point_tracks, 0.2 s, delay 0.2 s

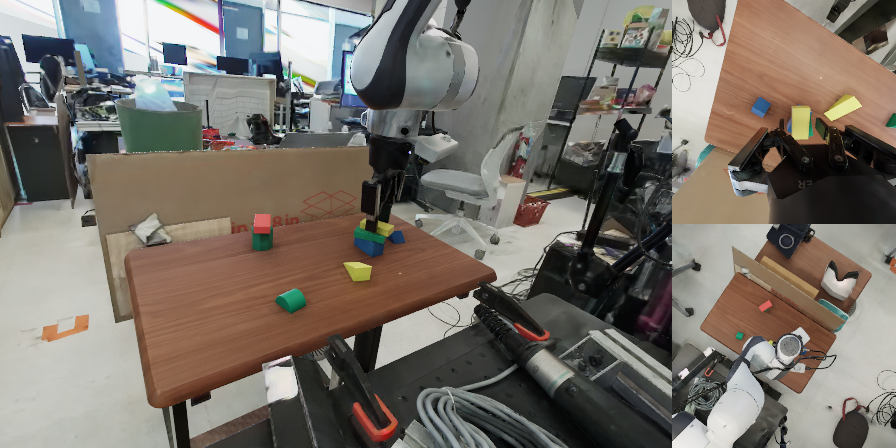R 81 -3 674, -10 91 40, -50 30 -81, 59. Camera 319, 9 -91 -40
0: (387.5, 161.9, 0.626)
1: (385.7, 216.8, 0.706)
2: (369.4, 229.1, 0.642)

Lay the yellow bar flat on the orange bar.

0: (387.3, 162.1, 0.626)
1: (381.8, 219.9, 0.690)
2: (373.7, 226.0, 0.657)
